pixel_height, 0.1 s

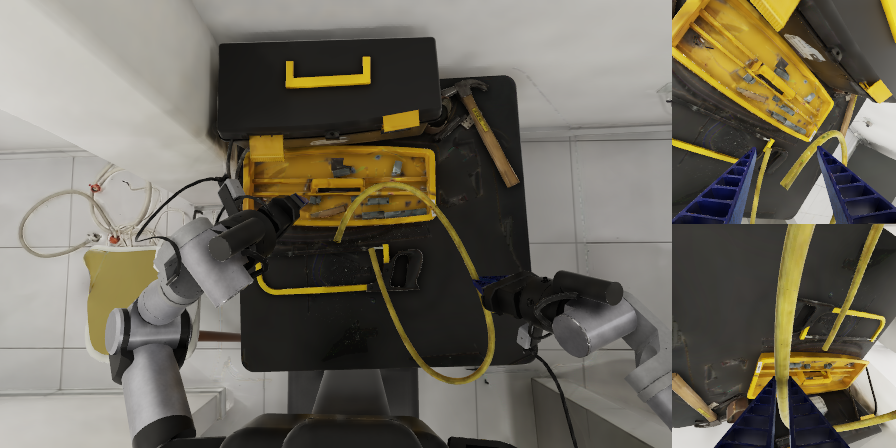R 257 959 -23, -36 92 13, -89 -30 -34, 13. L -119 883 118, 29 87 40, 65 -49 58, 61. Camera 1200, -4 99 10, 100 4 0

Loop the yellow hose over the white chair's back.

R463277245501490500487 L304214316491492494496
